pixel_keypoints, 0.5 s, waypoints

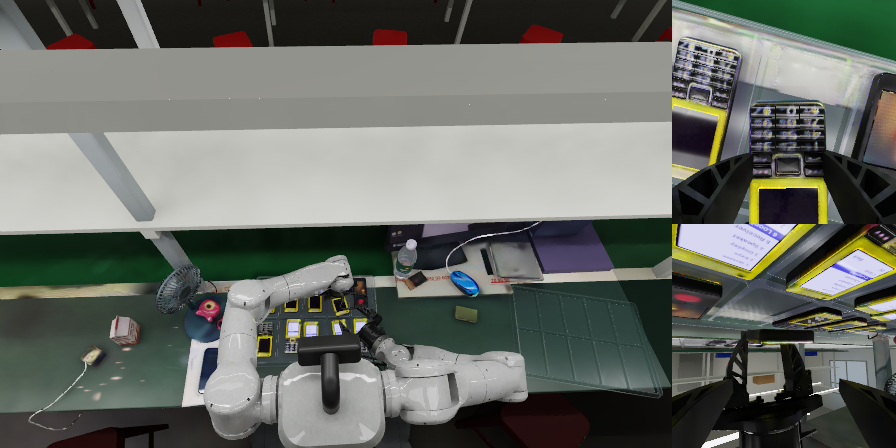R 50 328 1330, -60 -41 69, -78 51 -37, 80. L 4 278 1427, -3 45 89, 96 -23 14, 55. Camera 1391, 1 -56 -83

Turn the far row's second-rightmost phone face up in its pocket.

R536666500525621502502649499 L503593512510600513494601518
